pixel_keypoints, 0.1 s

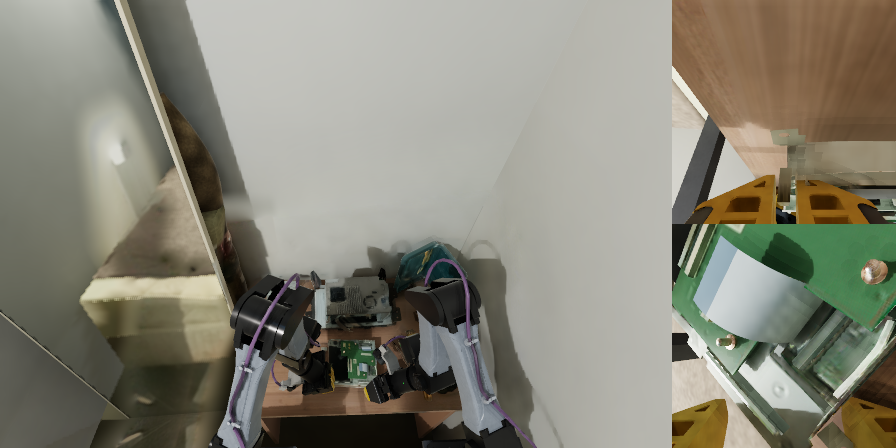R 106 463 894, -70 47 53, 63 8 77, 54. L -16 442 881, 50 65 57, 0 -66 75, 5. Camera 1005, 2 -67 -74

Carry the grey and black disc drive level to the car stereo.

R574733501531754493546740502 L472709518498726512498736520
